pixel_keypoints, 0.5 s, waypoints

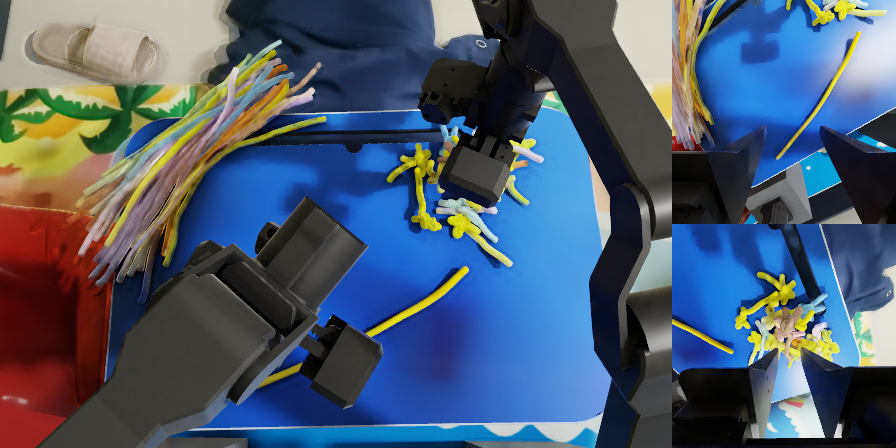R 171 -81 675, 1 36 93, 45 -84 32, 25. L -45 93 584, 11 9 99, 85 50 -14, 61. Camera 708, -2 -28 -96

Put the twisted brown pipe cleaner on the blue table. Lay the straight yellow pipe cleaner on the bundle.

R668332549636433542648392539 L524636640533696604509627609
